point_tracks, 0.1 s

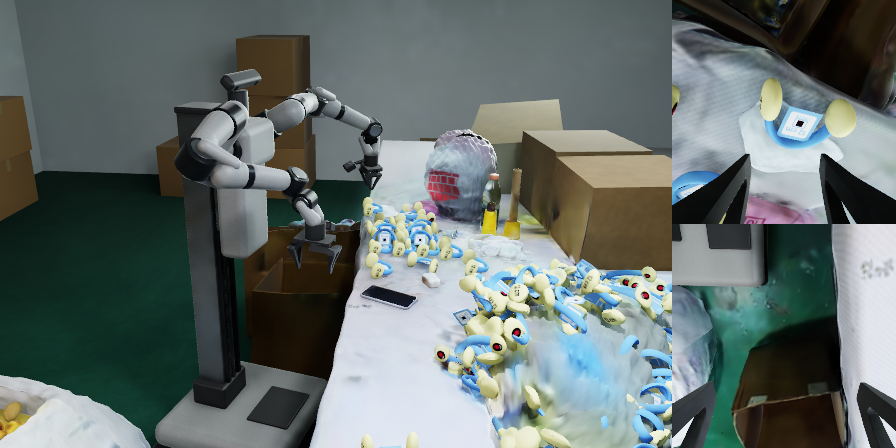R -59 118 1675, -2 93 37, 94 14 -30, 89. L 134 -155 2434, -2 89 46, -32 -44 84, 43. Camera 820, 0 -94 -34
0: (315.0, 226.5, 1.631)
1: (296.3, 263.9, 1.691)
2: (333.4, 270.2, 1.659)
10: (371.0, 157.0, 2.379)
11: (366.6, 182.2, 2.461)
12: (372.4, 188.3, 2.408)

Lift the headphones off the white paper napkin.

10: (371.2, 168.7, 2.378)
11: (367.4, 192.1, 2.466)
12: (371.1, 199.6, 2.413)
